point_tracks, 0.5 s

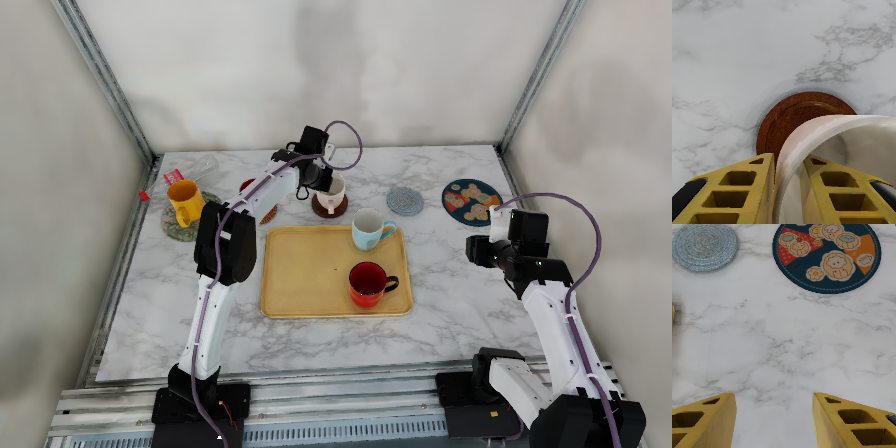R 337 46 869, -2 -16 99, 100 -2 2, 39. L -44 -121 1053, 18 1 98, 95 27 -18, 11. Camera 897, 1 -57 -82
0: (507.1, 256.9, 0.751)
1: (469.9, 244.5, 0.869)
2: (495.1, 244.0, 0.870)
10: (309.6, 174.2, 0.935)
11: (325.5, 181.8, 1.050)
12: (315.0, 179.0, 1.056)

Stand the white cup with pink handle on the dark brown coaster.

0: (478.7, 221.9, 0.775)
1: (435.8, 228.0, 0.882)
2: (456.0, 219.0, 0.898)
10: (311.2, 175.3, 0.956)
11: (324.8, 182.0, 1.072)
12: (318.2, 180.3, 1.076)
